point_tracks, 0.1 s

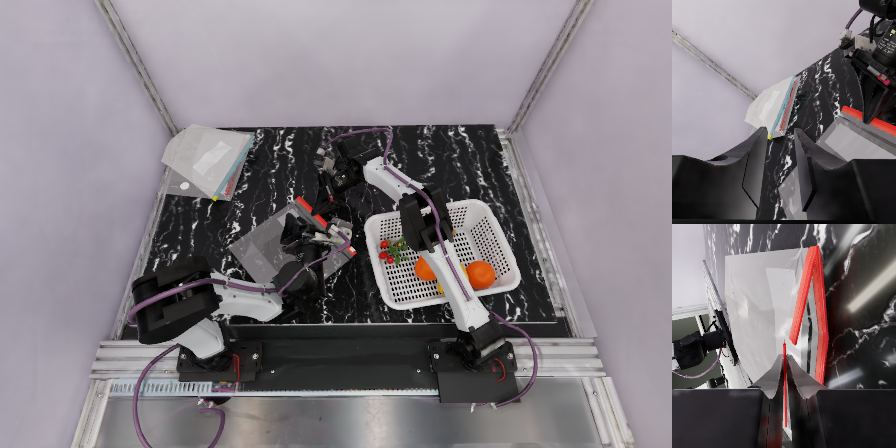R -62 -38 1072, -83 45 34, 44 13 89, 2. L -92 -11 849, -10 -90 42, 73 22 64, 27. Camera 948, -1 -51 -86
0: (349.4, 191.2, 1.031)
1: (313.0, 210.2, 1.062)
2: (316.6, 211.4, 1.082)
10: (299.1, 268.5, 0.799)
11: (304.1, 221.4, 0.864)
12: (287.7, 216.7, 0.834)

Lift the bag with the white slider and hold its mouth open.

0: (349.2, 186.2, 1.010)
1: (312.0, 205.4, 1.042)
2: (315.3, 206.5, 1.060)
10: (299.2, 268.5, 0.799)
11: (304.1, 221.3, 0.864)
12: (287.8, 216.7, 0.834)
